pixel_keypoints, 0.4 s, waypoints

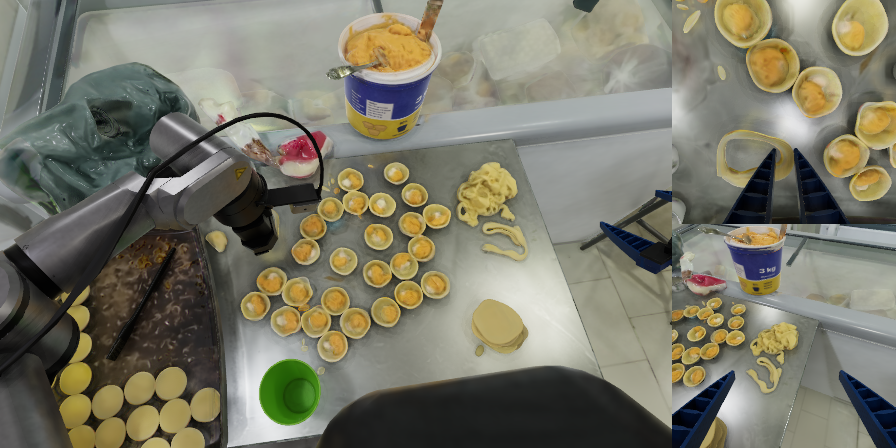R 422 -16 578, -38 -39 84, 88 -43 19, 101. L -125 25 761, 17 37 92, 30 86 -40, 17. Camera 755, 0 -41 -91

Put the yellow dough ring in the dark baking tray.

L357538394393582411389557409
